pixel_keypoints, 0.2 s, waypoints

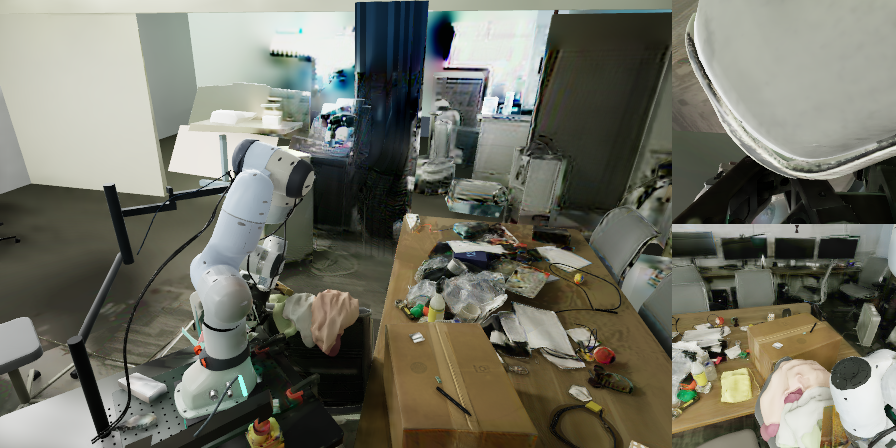R -309 371 1451, -29 95 12, 69 30 -65, 32. Camera 1215, 0 -91 -41

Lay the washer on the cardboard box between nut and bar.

R422610501411653499417661504
